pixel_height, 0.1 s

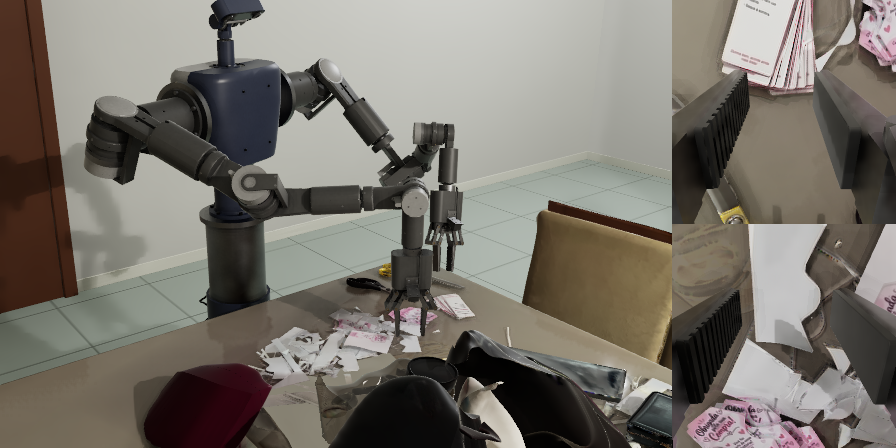R 168 829 1563, 1 100 0, -100 1 -3, 49. L 274 775 1807, -4 95 -31, -85 -20 -48, 35. Camera 863, 0 34 94, 100 0 0

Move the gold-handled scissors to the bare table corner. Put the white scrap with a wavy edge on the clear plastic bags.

R410332029500500500503 L443266088500500500499
